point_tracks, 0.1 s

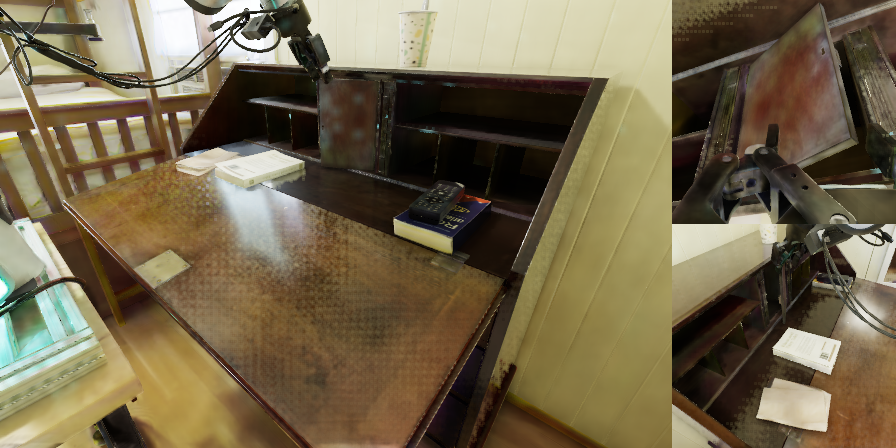R -34 -350 789, 44 67 60, -46 -41 79, 63. Camera 284, 0 -88 -47
0: (296.2, 27.3, 0.717)
1: (329.4, 79.6, 0.756)
2: (314.9, 77.6, 0.822)

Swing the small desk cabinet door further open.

0: (304.2, 39.0, 0.739)
1: (336.4, 89.0, 0.779)
2: (322.0, 85.8, 0.844)
